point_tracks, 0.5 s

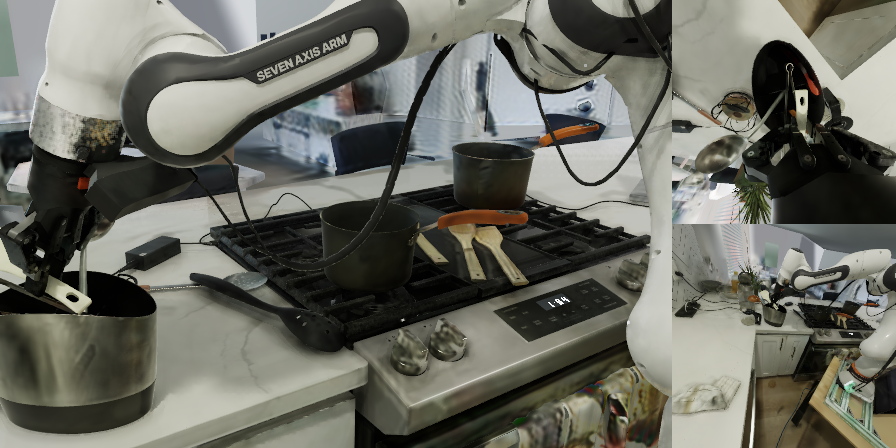R -328 62 692, -37 85 39, -31 28 -91, 19. Camera 459, 0 -95 -32
0: (65.5, 186.8, 0.646)
1: (56.3, 273.5, 0.710)
2: (31.0, 285.9, 0.675)

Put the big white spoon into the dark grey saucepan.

0: (116.4, 105.4, 0.629)
1: (100.1, 203.3, 0.687)
2: (87.6, 208.4, 0.669)
